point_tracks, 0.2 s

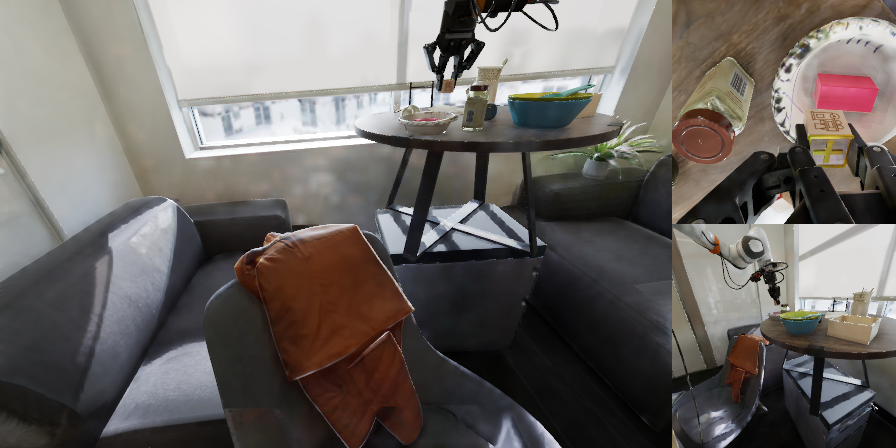R 273 -346 670, 5 73 68, -100 9 -2, 30. Camera 144, -6 -88 -47
0: (458.3, 24.9, 0.589)
1: (455.9, 83.8, 0.671)
2: (436.0, 85.4, 0.670)

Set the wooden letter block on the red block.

0: (446.5, 35.7, 0.606)
1: (439.4, 92.2, 0.688)
2: (431.6, 92.8, 0.688)
